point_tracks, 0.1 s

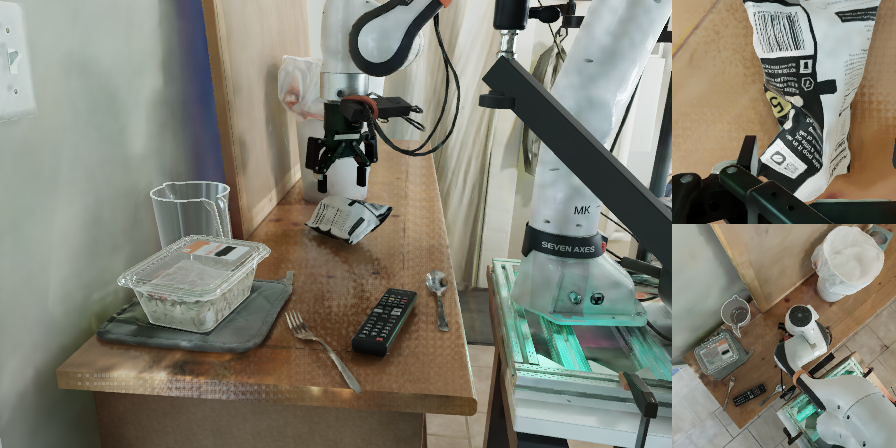R 12 -66 1098, 0 95 30, -81 17 -56, 88. Camera 356, 0 -96 -29
0: (342.9, 126.2, 1.063)
1: (364.6, 185.7, 1.129)
2: (319.1, 193.5, 1.068)

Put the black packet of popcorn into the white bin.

0: (343.2, 134.5, 1.066)
1: (364.7, 193.3, 1.133)
2: (319.5, 201.6, 1.072)
